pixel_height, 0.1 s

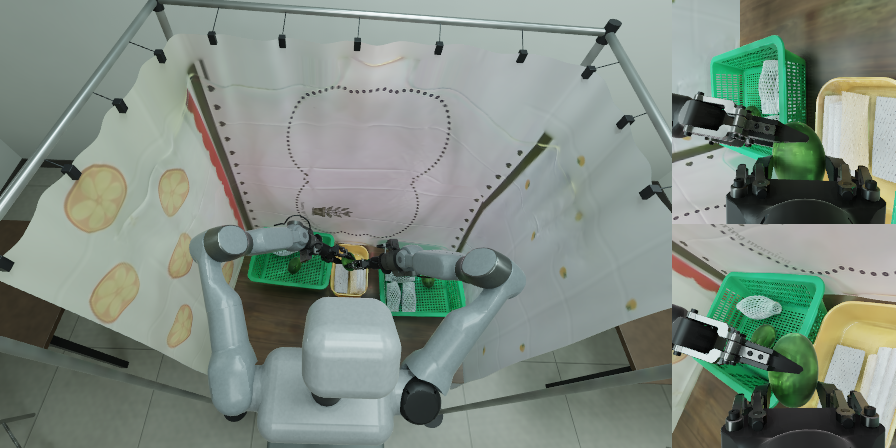R 88 1266 572, -65 72 23, 75 57 33, 52. L 76 1261 592, 72 69 -1, -69 72 3, 58. Camera 1468, 2 85 52, 100 -2 0

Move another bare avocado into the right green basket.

R351266202500500500494 L348261207500500500495
